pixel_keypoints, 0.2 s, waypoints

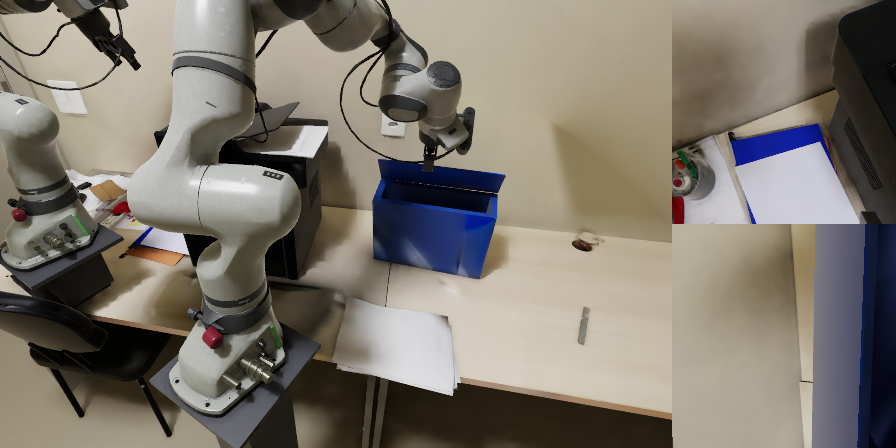R 278 -200 1085, 17 33 93, -22 93 -29, 88. L -612 -466 1086, 24 48 84, 84 33 -43, 88. Camera 841, 0 -81 -58

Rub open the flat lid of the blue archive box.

R599351516597372513592412506
